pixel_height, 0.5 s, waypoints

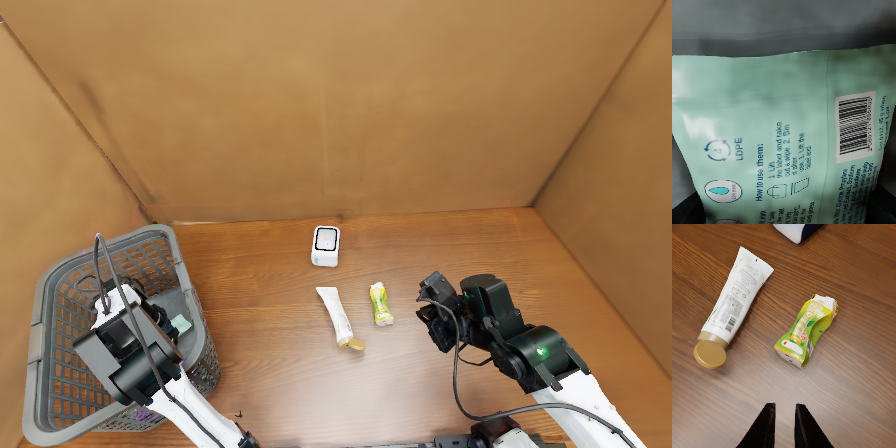R 178 606 282, -43 72 55, 78 0 62, 11. L -497 812 320, -4 100 4, -75 -6 66, 63. Camera 851, -2 74 67, 100 2 0

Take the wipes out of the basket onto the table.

R423314245500500500499 L159330087500503502496
